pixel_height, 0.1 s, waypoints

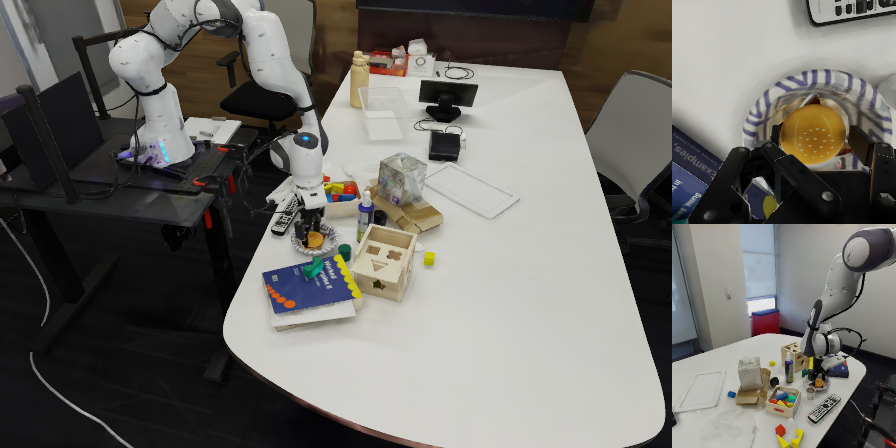R -78 919 1077, 0 100 0, 46 0 89, 72. Camera 955, 0 63 78, 100 0 0

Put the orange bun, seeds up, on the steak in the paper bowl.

R311236040500500500508
